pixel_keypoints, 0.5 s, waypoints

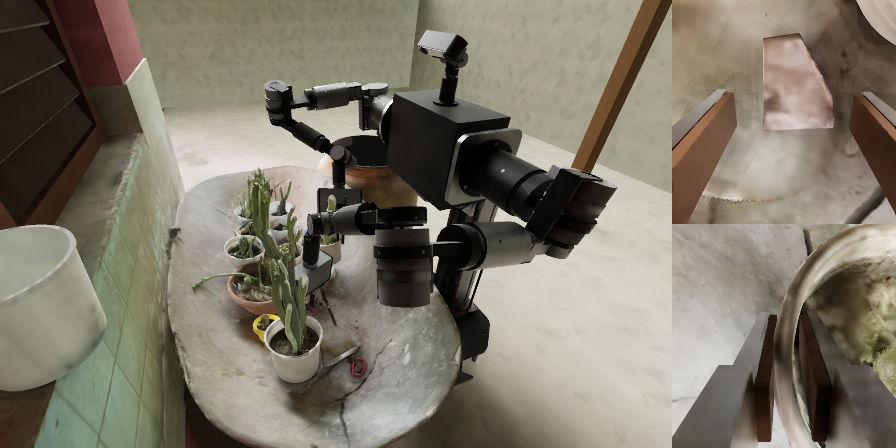R 14 51 1049, 2 98 -18, -99 -1 -17, 9. L -88 243 966, -12 83 55, 64 -36 68, 47. Camera 791, 0 -83 -56

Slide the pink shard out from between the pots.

R503469500508524499502524501 L472578504479614506462635497
